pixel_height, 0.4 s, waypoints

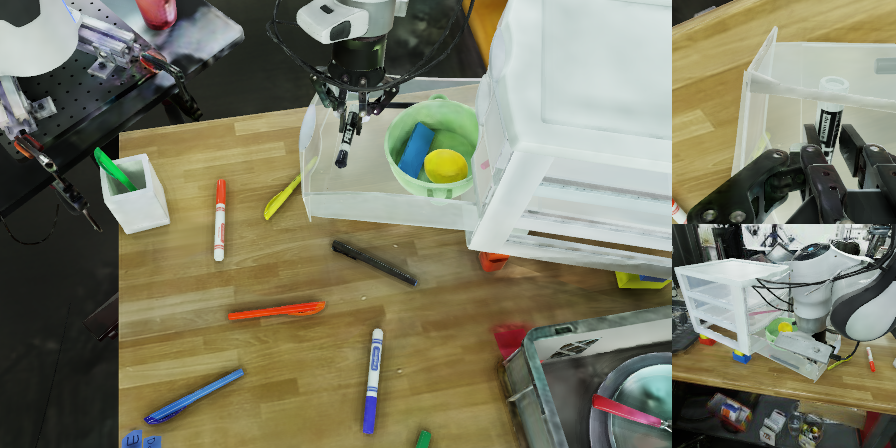R 29 718 564, -5 97 -26, 98 0 -19, 17. Camera 777, 1 88 47, 100 -1 0

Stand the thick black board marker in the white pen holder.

R340091142511497503483
